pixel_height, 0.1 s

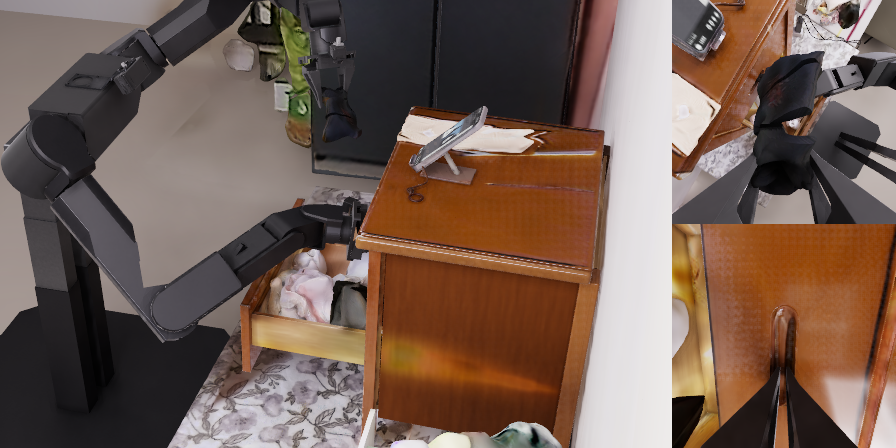R 116 1157 1732, 99 14 -1, 14 -99 -1, 6. L -8 933 1866, 12 90 -42, -96 0 -27, 43. Base. Camera 1509, 0 55 84, 100 0 0

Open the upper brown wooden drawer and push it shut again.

R398237352500501500502 L332100576500500500457 B500500499
